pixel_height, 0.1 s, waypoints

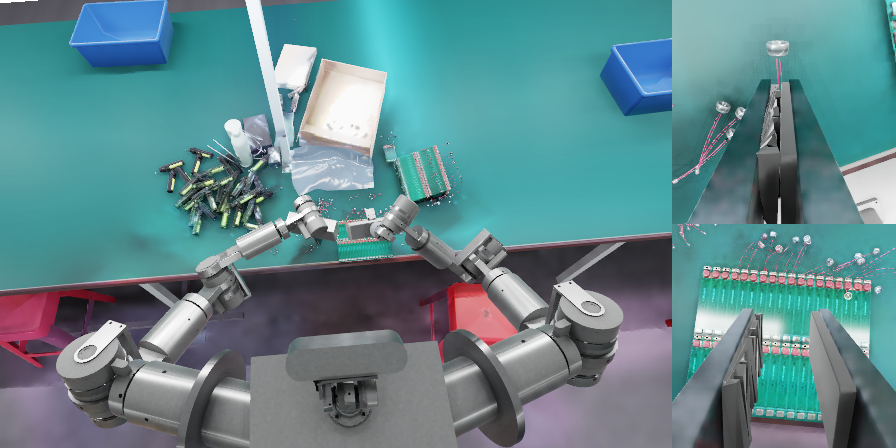R 81 1209 625, -9 84 54, 99 0 17, 19. L -91 1333 622, 10 99 6, 96 -8 -26, 1. Camera 1381, -2 89 46, 100 2 0

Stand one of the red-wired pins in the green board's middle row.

R368224172499500500501 L329247044513529486499
